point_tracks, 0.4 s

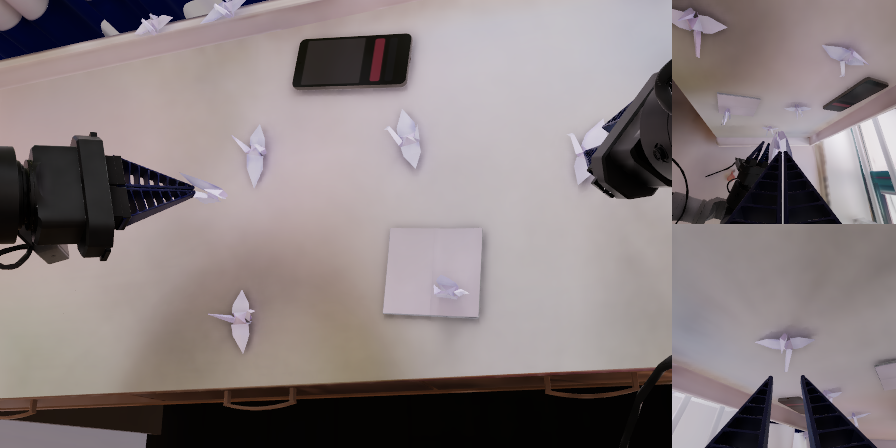R 263 -81 673, 2 -3 100, -58 81 3, 29. L -155 -32 696, 84 -1 55, -26 -89 38, 4. Camera 726, -31 -33 -89
0: (656.2, 128.0, 0.553)
1: (616.9, 121.6, 0.672)
2: (587.4, 162.4, 0.674)
10: (60.0, 190.9, 0.631)
11: (182.2, 182.5, 0.701)
12: (186.4, 202.9, 0.692)

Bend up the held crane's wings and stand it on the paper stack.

0: (674.7, 133.6, 0.550)
1: (636.4, 126.8, 0.668)
2: (604.4, 167.2, 0.671)
10: (60.1, 190.8, 0.630)
11: (182.4, 183.1, 0.701)
12: (186.3, 202.1, 0.692)
